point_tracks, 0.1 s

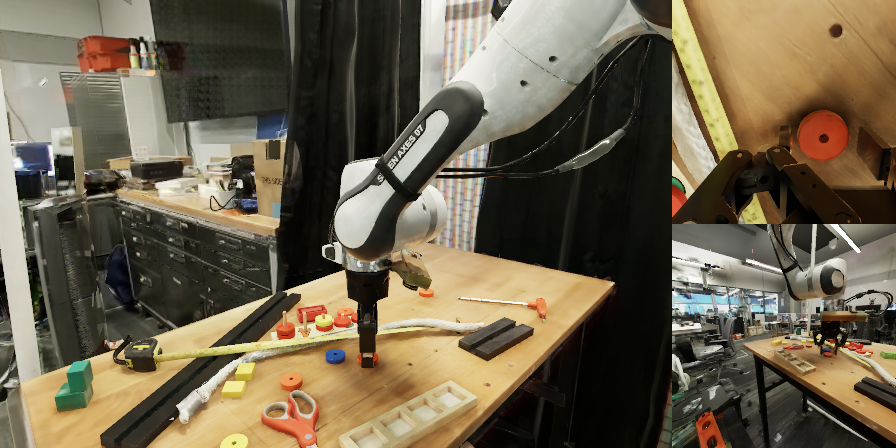R 58 234 719, 4 98 22, -7 22 -97, 50. Camera 407, -3 -97 -22
0: (366.6, 291.6, 0.693)
1: (368.1, 344.5, 0.753)
2: (368.3, 365.4, 0.685)

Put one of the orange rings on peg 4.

0: (366.8, 292.7, 0.694)
1: (368.1, 345.3, 0.754)
2: (368.2, 366.3, 0.686)
